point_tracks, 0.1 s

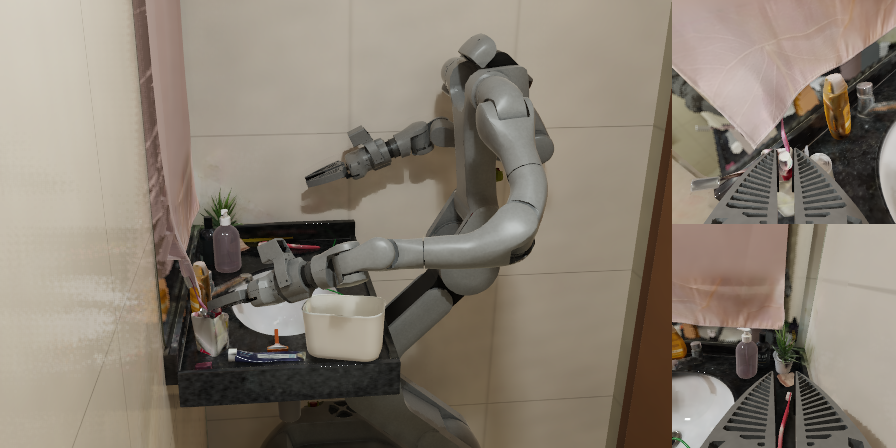R -72 -126 2153, -93 37 6, -11 -42 90, 24. L -263 178 1636, -86 30 42, 45 3 89, 19. Camera 836, 0 -94 -34
0: (349.6, 165.2, 2.146)
1: (311.8, 183.4, 2.133)
2: (310.5, 177.7, 2.173)
10: (261.0, 290.6, 1.586)
11: (221.8, 304.2, 1.654)
12: (211.4, 305.4, 1.619)

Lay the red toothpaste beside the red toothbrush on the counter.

0: (349.9, 165.5, 2.147)
1: (312.2, 184.0, 2.134)
2: (310.9, 178.1, 2.175)
10: (262.5, 283.7, 1.585)
11: (220.8, 297.7, 1.645)
12: (215.4, 298.3, 1.627)
